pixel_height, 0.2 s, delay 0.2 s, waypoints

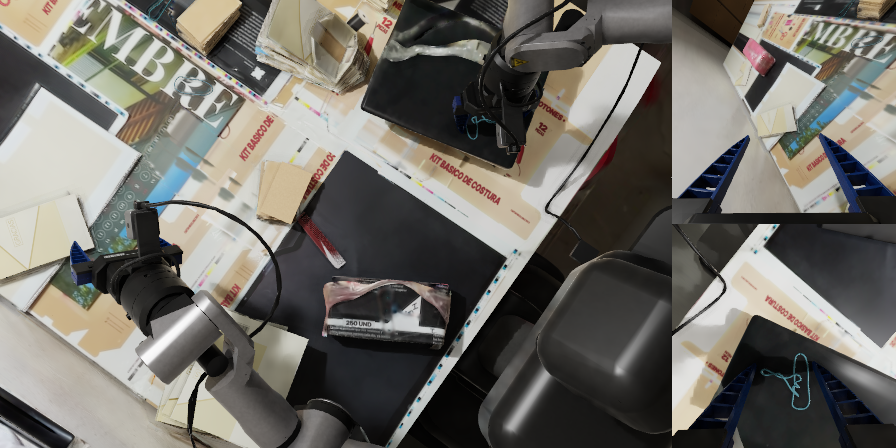R 281 1249 304, -1 96 -29, -99 -4 -9, 81. L -351 1121 78, -58 65 49, 81 55 22, 102. Camera 1352, 1 100 10, 100 -1 0

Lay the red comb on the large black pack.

R469133151508490505501 L127255212464534512500
